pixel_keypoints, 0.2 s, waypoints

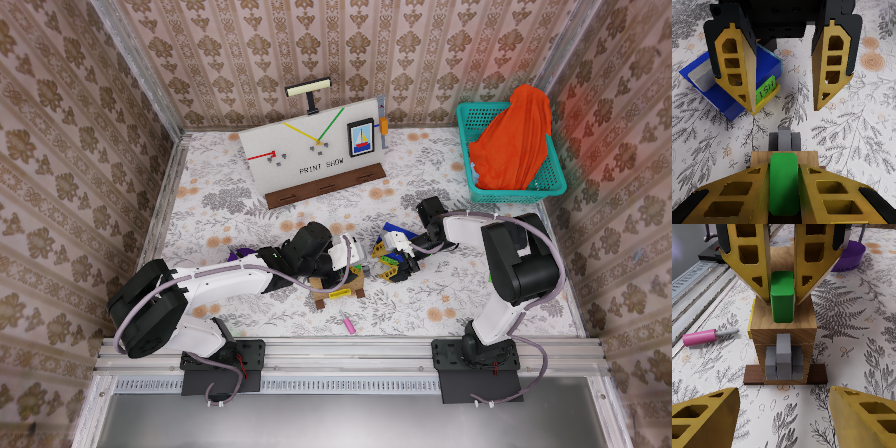R 111 104 937, -87 42 26, -26 -84 49, 51. L 44 107 904, 76 13 64, 26 84 -48, 14. Camera 949, -3 -49 -87

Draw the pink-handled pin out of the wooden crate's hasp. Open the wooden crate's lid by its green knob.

R587533500548582499538541503 L479561500519572503517559497
